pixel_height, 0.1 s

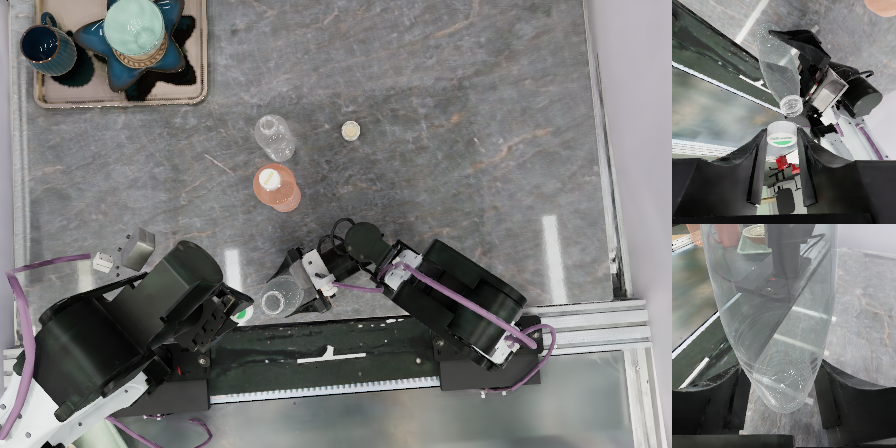R -99 861 -70, -86 5 -50, -50 1 87, 62. L -140 658 -69, 19 97 13, 61 -22 76, 30. Camera 931, -1 100 6, 100 1 0

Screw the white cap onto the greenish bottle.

R282294068500502499459 L234308273500500500470
